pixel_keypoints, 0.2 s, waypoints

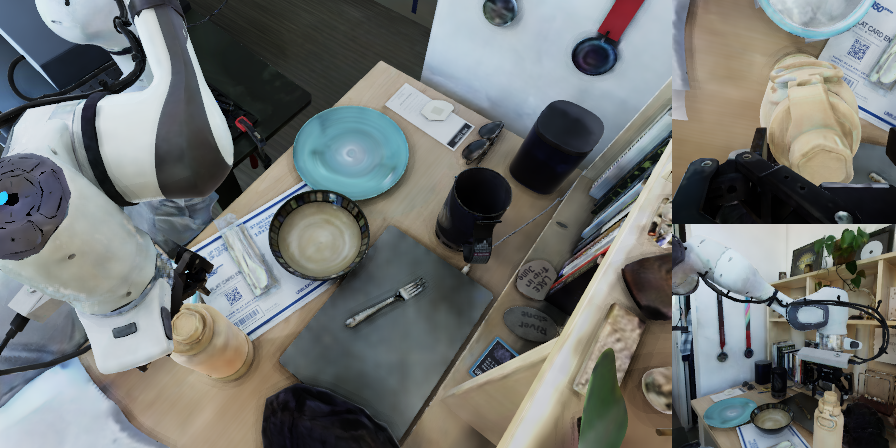R -208 133 592, 1 43 90, 44 -81 39, 88. Camera 826, -1 -45 -89

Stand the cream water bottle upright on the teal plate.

R322622539329713527375606532
